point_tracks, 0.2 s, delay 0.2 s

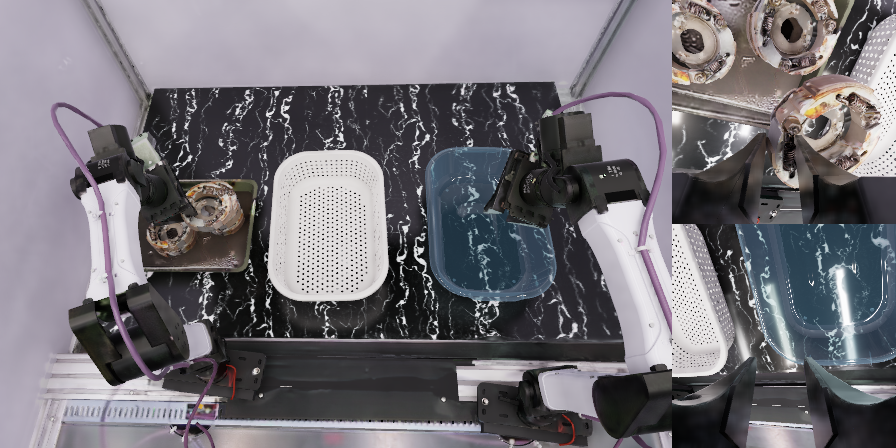R 283 -24 816, -12 -4 99, 94 33 12, 41. L -291 -24 922, 15 1 99, 88 -46 -12, 26. Camera 973, -4 -48 -88
0: (539.6, 210.7, 0.696)
1: (485.7, 203.8, 0.812)
2: (517.5, 215.7, 0.819)
10: (152.2, 208.9, 0.803)
11: (195.0, 206.1, 0.919)
12: (175.2, 217.2, 0.925)

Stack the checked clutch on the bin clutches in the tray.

0: (539.8, 211.5, 0.697)
1: (486.1, 205.4, 0.813)
2: (518.2, 217.5, 0.820)
10: (131.1, 215.7, 0.821)
11: (173.2, 215.7, 0.937)
12: (165.1, 220.6, 0.940)
